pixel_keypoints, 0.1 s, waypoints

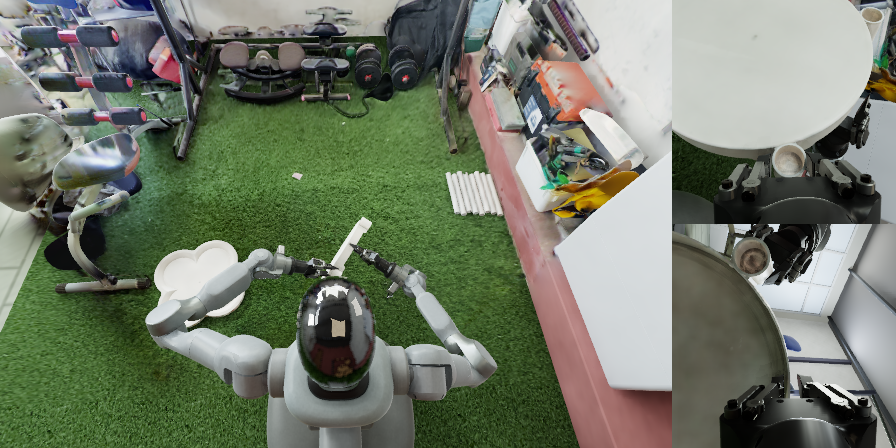R 62 86 1344, -84 -54 2, 14 -26 -95, 15. L -9 188 1346, 90 17 41, 41 -65 -64, 35. Camera 1641, -1 -49 -87

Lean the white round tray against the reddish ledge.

R541556501515533496515532506 L470565500499568508497572491
